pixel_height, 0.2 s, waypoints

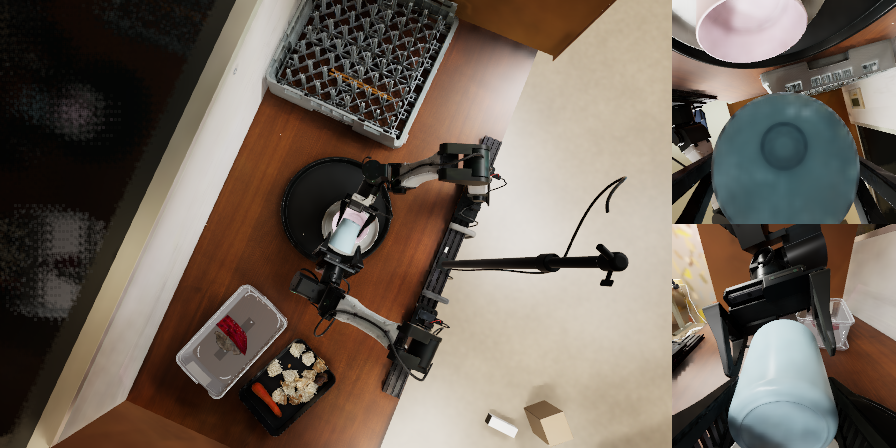R 38 1333 114, -46 7 -88, -88 3 47, 64. L 21 1330 72, 30 39 87, -88 -26 41, 93. Camera 1511, 0 100 9, 100 0 0

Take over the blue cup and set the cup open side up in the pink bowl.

R349228179500500500493 L342243173497499500501
